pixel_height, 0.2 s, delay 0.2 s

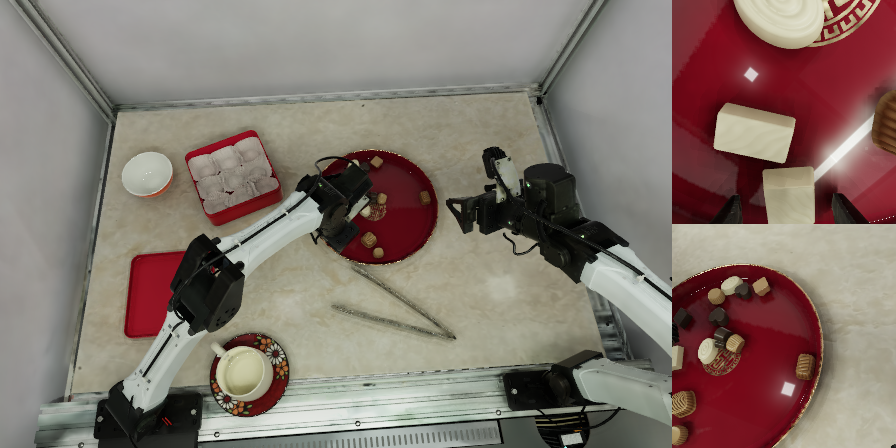R 262 743 378, -44 63 63, 89 20 42, 90. L -1 907 365, 10 99 11, 72 1 -70, 48. Camera 927, 0 92 40, 100 0 0

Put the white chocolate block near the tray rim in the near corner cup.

R471197184 L338234016501499499489
